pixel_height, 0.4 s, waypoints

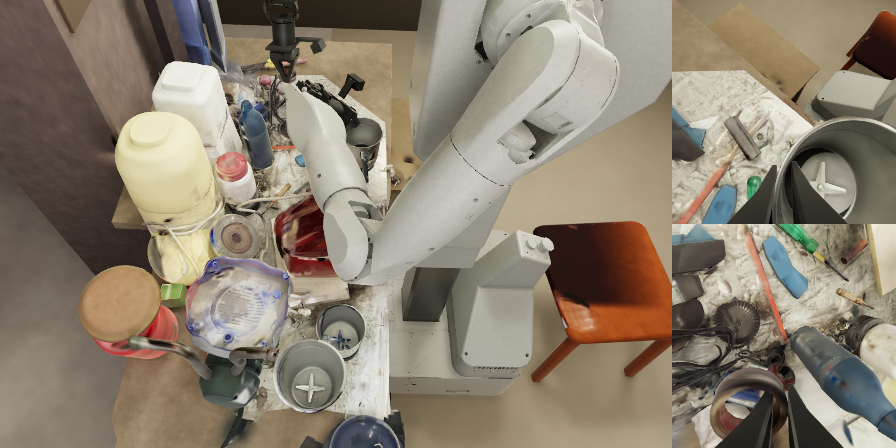R -132 941 1068, 0 94 -35, -23 -34 -91, 10. L 44 993 954, 57 75 35, 61 -10 -79, 10. Camera 1152, 0 84 54, 100 0 0

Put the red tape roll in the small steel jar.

R286077211500500500490 L352133121497501503490
